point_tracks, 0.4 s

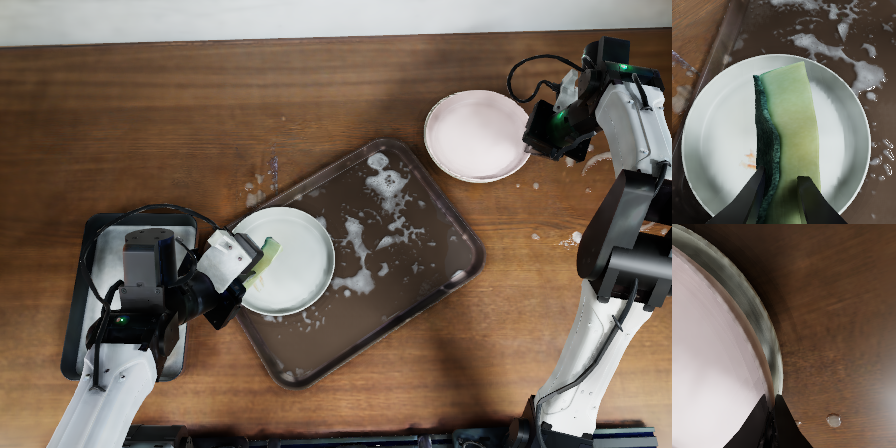R 334 -130 954, -22 17 96, 90 41 13, 3. L -131 71 825, 54 -22 81, 69 67 -27, 17. Camera 894, 0 -35 -93
0: (575.1, 123.8, 0.838)
1: (525.1, 145.2, 0.952)
2: (536.8, 151.0, 0.955)
10: (186.4, 298.9, 0.727)
11: (255.7, 281.0, 0.820)
12: (239.5, 263.5, 0.830)

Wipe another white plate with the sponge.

0: (576.7, 118.9, 0.834)
1: (523.0, 137.6, 0.946)
2: (532.4, 143.2, 0.950)
10: (186.5, 298.7, 0.727)
11: (251.9, 276.7, 0.822)
12: (243.2, 267.3, 0.828)
